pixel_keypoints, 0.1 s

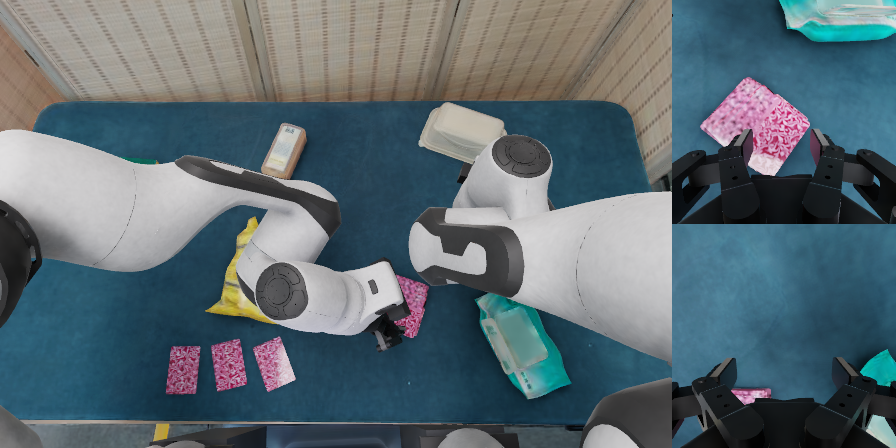R 228 39 835, 2 37 93, 94 31 -14, 85. L 101 162 800, 51 25 82, 29 85 -44, 51. Camera 882, -2 -37 -93

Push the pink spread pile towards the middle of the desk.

R657478488608503490667530489 L533624477568655488550607485
